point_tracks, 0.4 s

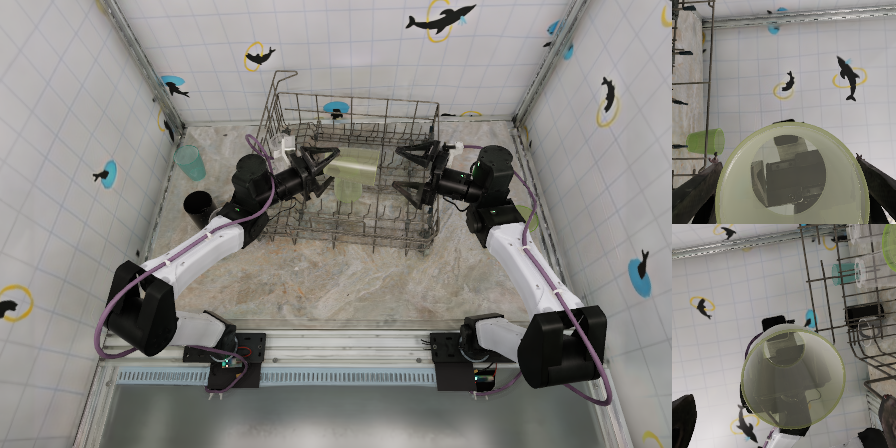R 135 -117 783, -90 -32 30, 4 62 79, 95. L -4 -134 803, 87 -44 21, -1 -45 -89, 65. Camera 954, -4 -49 -87
0: (456.4, 184.8, 0.747)
1: (402.5, 147.2, 0.738)
2: (397.5, 187.4, 0.829)
10: (284.3, 185.1, 0.778)
11: (334.0, 149.8, 0.765)
12: (334.6, 173.5, 0.841)

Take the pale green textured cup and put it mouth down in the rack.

0: (489.2, 195.6, 0.742)
1: (427.7, 169.5, 0.780)
2: (438.6, 208.7, 0.853)
10: (289.8, 174.5, 0.784)
11: (347.0, 171.2, 0.794)
12: (341.3, 174.1, 0.836)
